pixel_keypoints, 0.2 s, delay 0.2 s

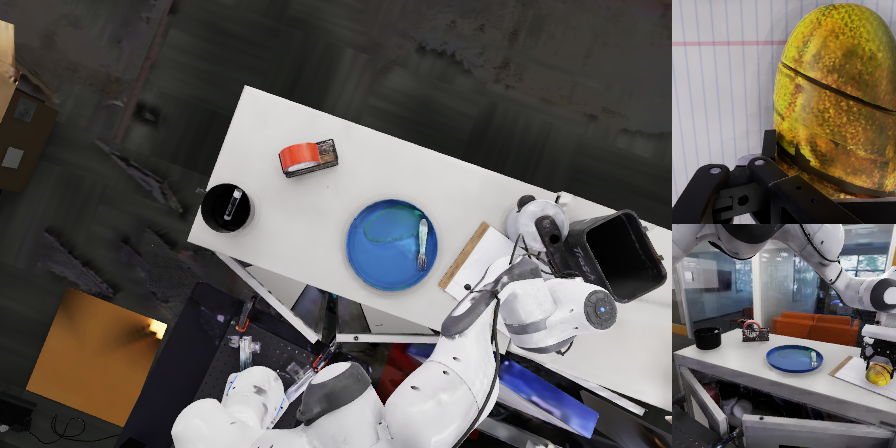R 451 175 971, -2 8 100, -81 -59 3, 74. Camera 1003, 0 -4 -100

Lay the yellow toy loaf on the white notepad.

R695605509679604509663585507
